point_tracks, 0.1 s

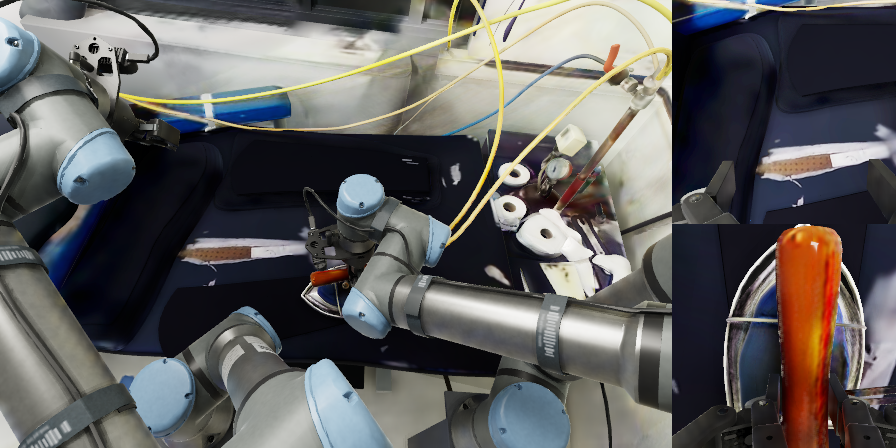R 39 118 893, -1 54 84, -19 -82 53, 33. L -330 -141 686, 2 8 100, 100 8 -3, 87. Camera 922, 1 -55 -84
0: (355.6, 249.7, 0.792)
1: (355.4, 285.7, 0.879)
2: (350.4, 265.1, 0.907)
10: (107.9, 120.7, 0.566)
11: (179.0, 146.0, 0.684)
12: (119.1, 141.7, 0.687)

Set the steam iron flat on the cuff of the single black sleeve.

0: (356.0, 252.3, 0.802)
1: (354.4, 281.3, 0.897)
2: (352.5, 273.5, 0.908)
